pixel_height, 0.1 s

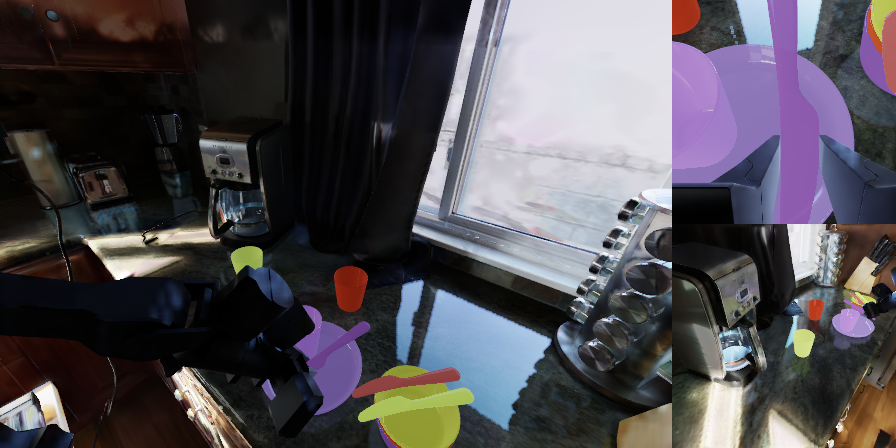R -39 399 274, 57 74 35, 52 1 -85, 18. Camera 478, 1 47 88, 100 -2 0

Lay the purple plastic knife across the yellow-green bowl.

R306366079500500500492
